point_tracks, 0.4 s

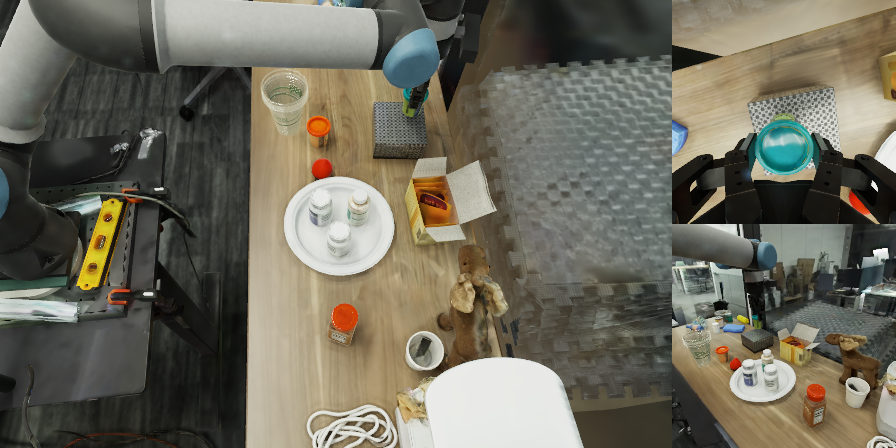R 160 -264 904, -3 45 89, -19 87 -45, 48. Camera 827, 3 -45 -89
0: (429.1, 42.7, 0.797)
1: (418.2, 79.0, 0.919)
2: (414.4, 104.3, 0.889)

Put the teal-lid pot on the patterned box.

0: (434.6, 37.0, 0.803)
1: (422.1, 81.0, 0.917)
2: (420.6, 91.1, 0.904)
